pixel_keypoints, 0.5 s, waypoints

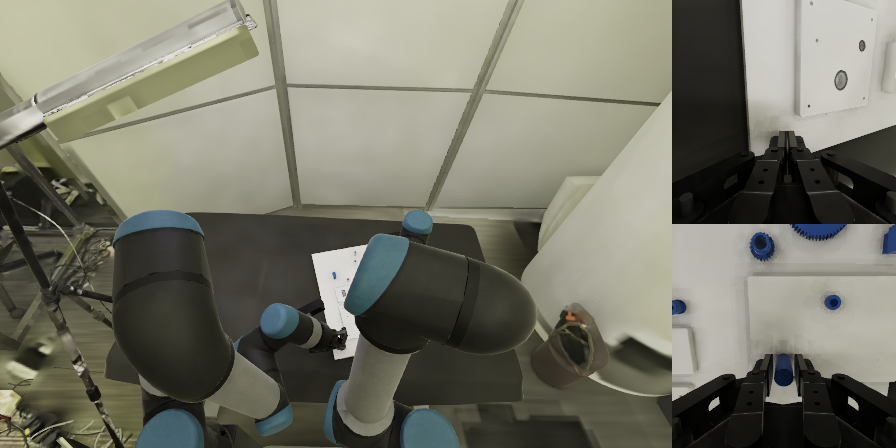R 211 182 1058, -2 65 76, 97 -16 16, 21. L 12 350 926, 50 47 72, 83 -49 -26, 1. Camera 959, 2 -66 -75

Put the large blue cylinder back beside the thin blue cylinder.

R572550454550582461580583454 L450656397487665400468678414
